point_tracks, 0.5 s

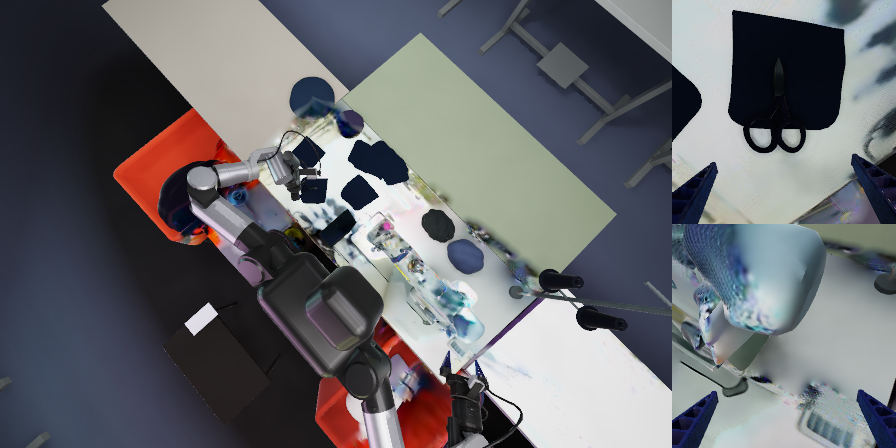R 472 498 1077, 26 -68 68, 95 32 -4, 103. L -164 -173 1279, 19 11 97, 11 98 -14, 103. Camera 1334, 0 -15 -99
0: (464.2, 392.5, 0.995)
1: (446.8, 352.2, 1.080)
2: (478.8, 363.3, 1.075)
10: (289.6, 177.7, 1.162)
11: (300.4, 198.6, 1.271)
12: (297.7, 171.6, 1.288)

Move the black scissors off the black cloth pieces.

10: (294.3, 176.9, 1.184)
11: (299.1, 198.6, 1.293)
12: (297.9, 172.1, 1.312)
